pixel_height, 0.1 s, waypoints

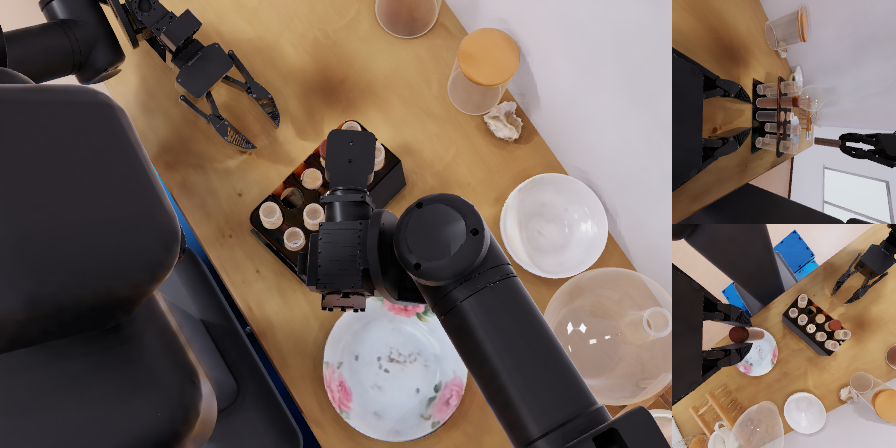R 13 956 148, 0 100 0, 100 0 -5, 28. L -107 1153 398, 69 27 -67, -69 0 -72, 42. Camera 1203, 0 97 22, 100 0 0

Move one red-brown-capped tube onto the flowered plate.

R364334237500498500472 L262134050500500501499
